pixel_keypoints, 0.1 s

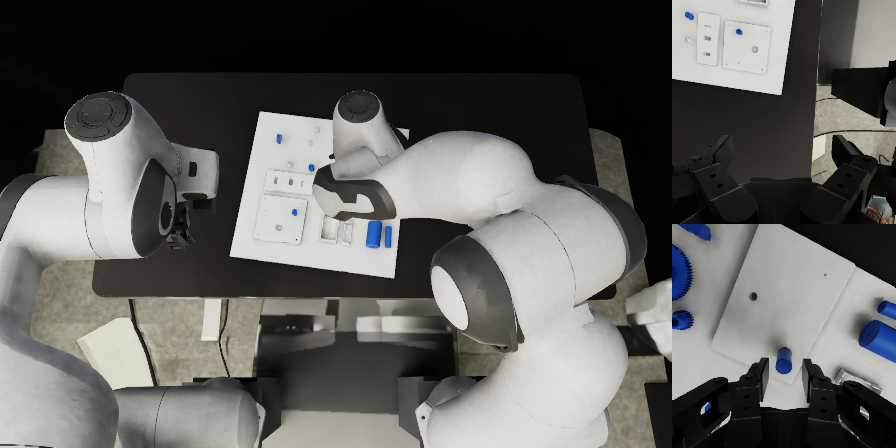R 39 -93 1111, 1 31 95, 29 91 -29, 30. L -246 -15 825, 1 30 95, 2 95 -30, 85. Camera 1108, 0 -31 -95

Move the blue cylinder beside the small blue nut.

R519408509514426508519455508
